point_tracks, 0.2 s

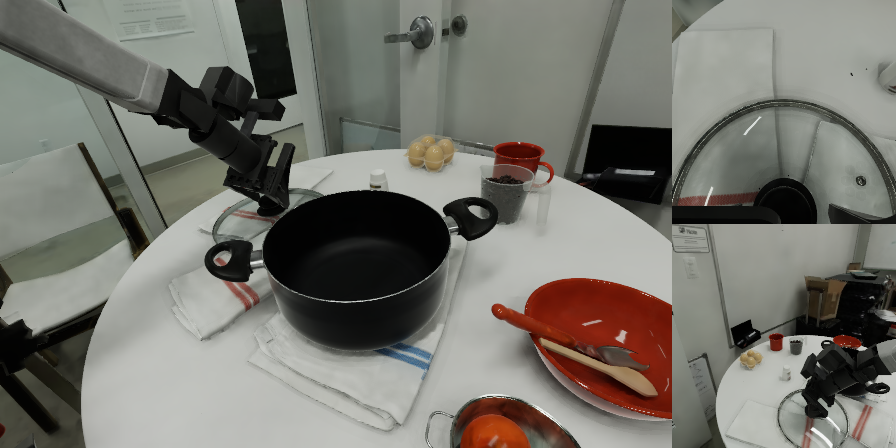R -129 -46 643, 42 30 86, 85 21 -49, 74. Camera 356, -11 -83 -54
0: (226.1, 173.9, 0.541)
1: (252.1, 196.5, 0.666)
2: (288.3, 204.9, 0.620)

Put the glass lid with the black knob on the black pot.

0: (227.0, 174.5, 0.543)
1: (252.7, 196.8, 0.669)
2: (288.8, 205.3, 0.623)
